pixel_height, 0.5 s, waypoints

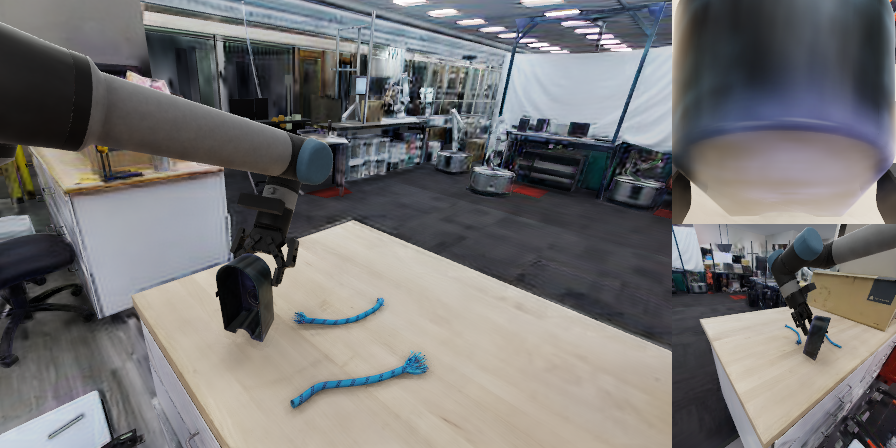R -149 378 589, -20 81 -55, -94 0 35, 82. Camera 512, 2 39 92, 100 -5 0

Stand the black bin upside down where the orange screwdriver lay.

R244268149551500482478
